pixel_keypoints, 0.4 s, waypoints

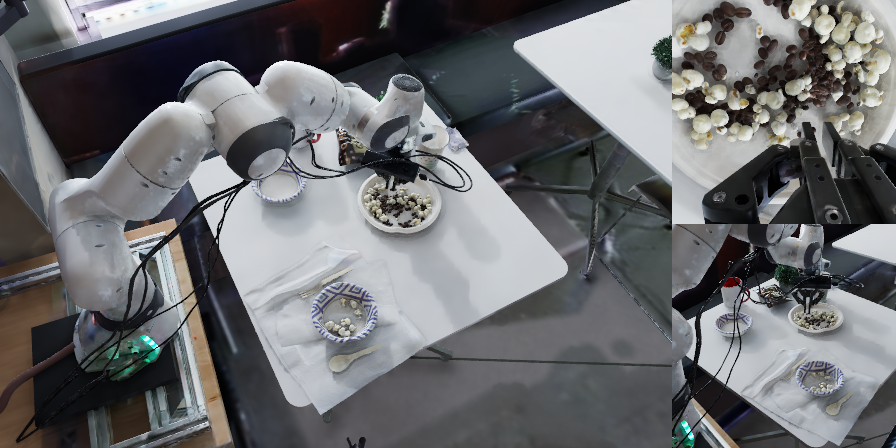R 150 -106 1403, -1 58 81, -93 -31 21, 14. Camera 1115, 0 -58 -82

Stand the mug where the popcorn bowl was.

R560368461563420463547414464
